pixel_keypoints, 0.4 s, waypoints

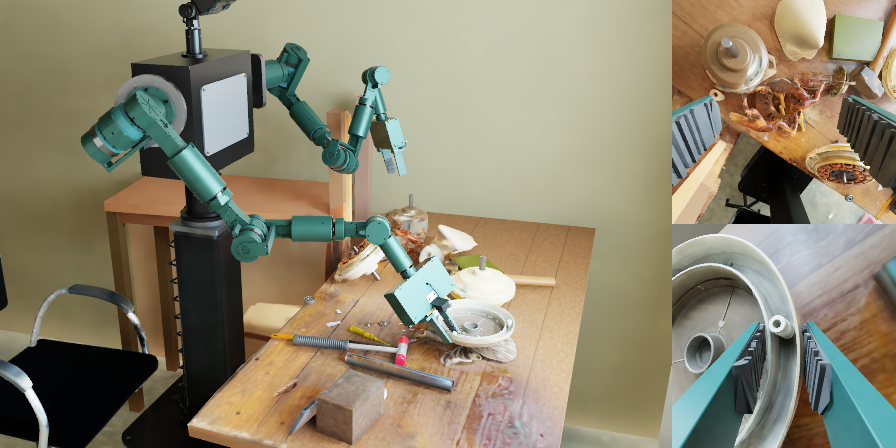R 259 250 1679, 56 82 9, -69 52 -50, 24. L 189 -169 2300, 29 93 23, 32 14 -94, 80. Camera 890, 0 -94 -34

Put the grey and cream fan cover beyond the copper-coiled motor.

R536571556567623563563631569 L550365500566421500554418500
